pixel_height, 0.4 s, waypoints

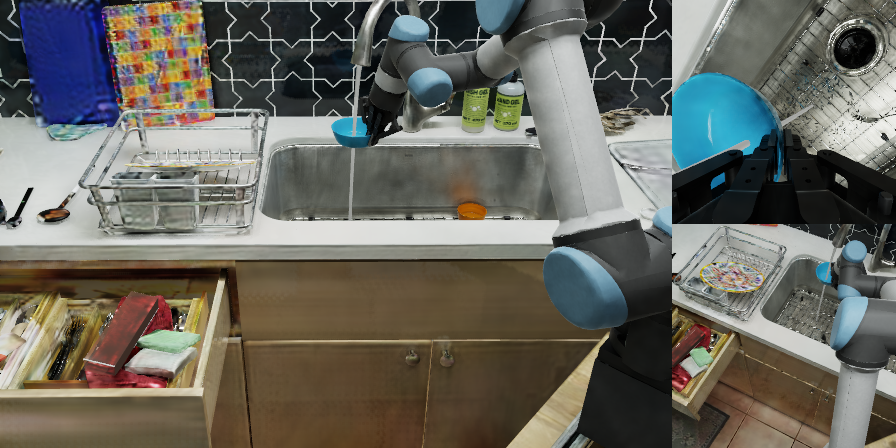R 82 653 1457, -23 94 27, 62 35 -70, 4. Camera 731, 0 52 85, 100 0 0

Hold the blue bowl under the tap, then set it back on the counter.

R372138078500500500496
